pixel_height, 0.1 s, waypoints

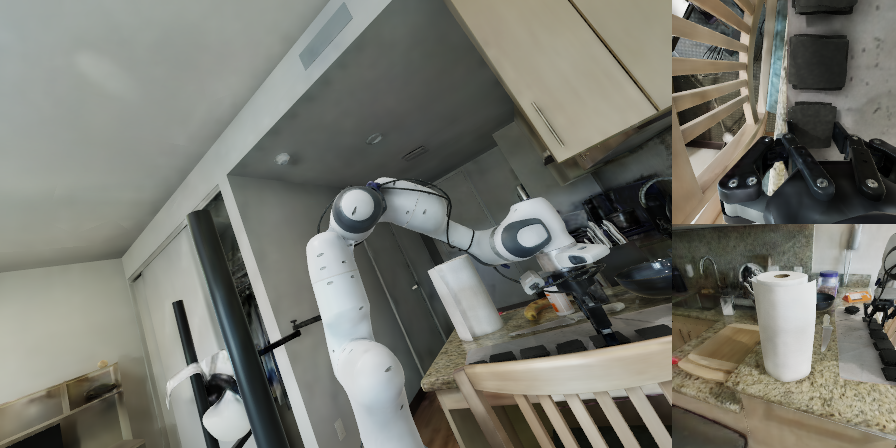R 532 323 665, 0 100 0, 55 0 83, 49. Camera 346, 9 -22 97, 93 38 0

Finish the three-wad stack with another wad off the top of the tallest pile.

R608336022500500500489
